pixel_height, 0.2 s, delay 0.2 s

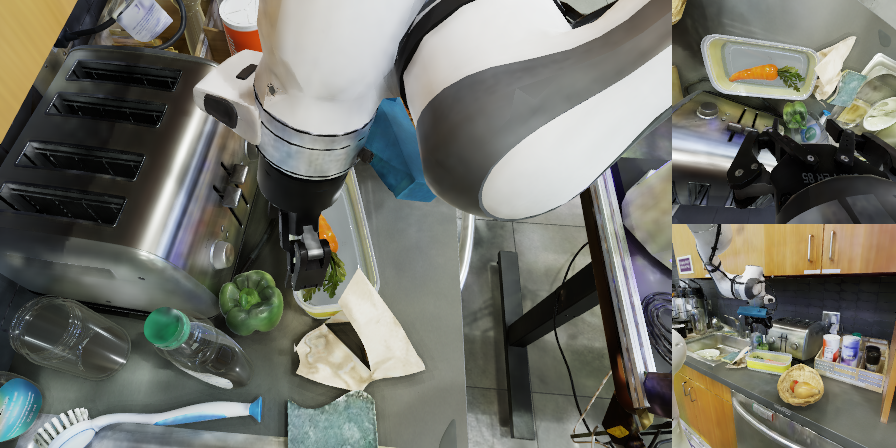R -57 440 198, -21 97 -11, 27 -6 -96, 83. Camera 609, 0 89 46, 100 0 0

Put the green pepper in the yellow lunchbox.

R272264157499505497499
